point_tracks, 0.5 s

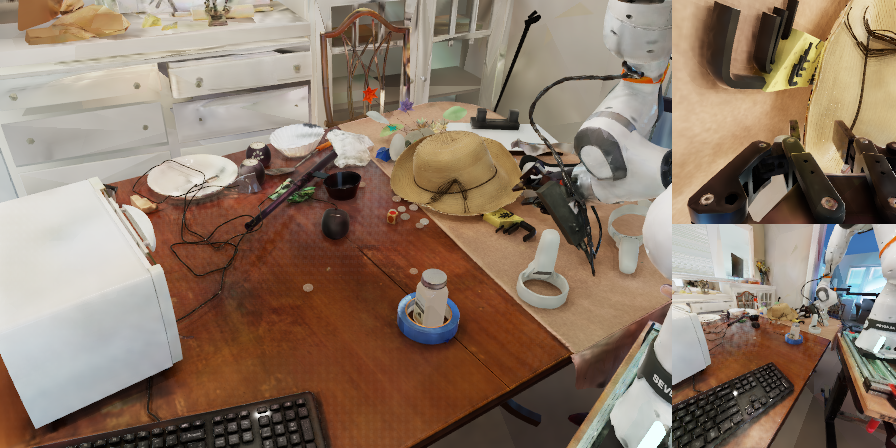R 419 -67 1247, -42 7 90, -59 -78 -22, 36. Camera 694, 0 -83 -55
0: (565.3, 187.2, 1.139)
1: (529.2, 203.9, 1.253)
2: (516.4, 184.4, 1.241)

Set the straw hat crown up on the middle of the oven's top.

0: (570.5, 189.6, 1.133)
1: (534.8, 205.5, 1.249)
2: (521.9, 186.1, 1.237)
